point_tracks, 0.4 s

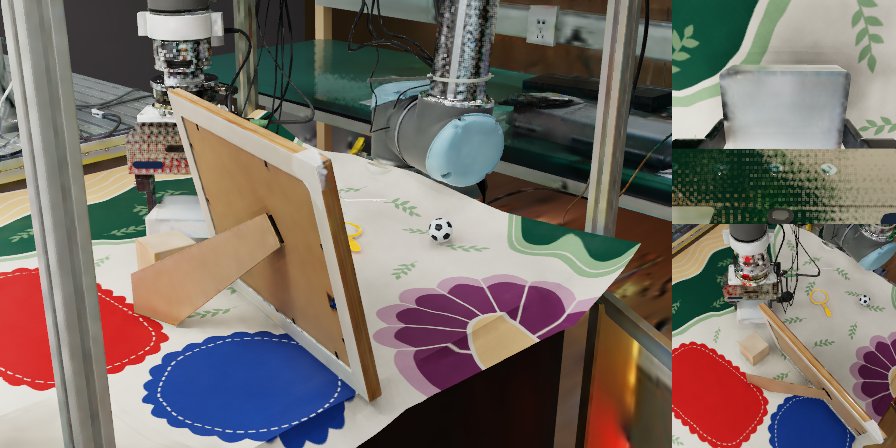R -205 -17 1254, 0 93 36, 100 2 -6, 93. Camera 477, 0 -94 -35
0: (183.3, 128.0, 1.211)
1: (148.5, 211.0, 1.257)
2: (228.7, 212.8, 1.250)

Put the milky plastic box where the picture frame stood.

0: (135.2, 124.9, 1.277)
1: (117.3, 203.8, 1.323)
2: (165.9, 205.5, 1.317)
